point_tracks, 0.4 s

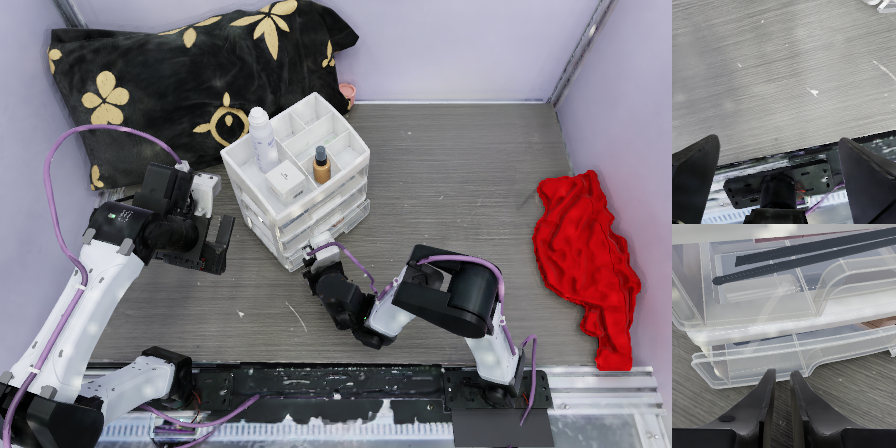R -51 73 1023, -42 -66 63, 90 -41 18, 12. L -247 61 861, 12 9 99, 97 21 -14, 87. Camera 966, -1 -49 -87
0: (335.9, 300.1, 0.948)
1: (305.8, 260.9, 1.020)
2: (319.1, 254.7, 1.026)
10: (168.2, 256.2, 0.742)
11: (227.0, 264.7, 0.853)
12: (171.9, 251.4, 0.868)

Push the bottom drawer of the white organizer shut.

0: (330.0, 292.2, 0.956)
1: (299.8, 252.2, 1.023)
2: (313.3, 246.3, 1.029)
10: (168.2, 256.0, 0.742)
11: (227.2, 264.7, 0.853)
12: (171.7, 251.3, 0.868)
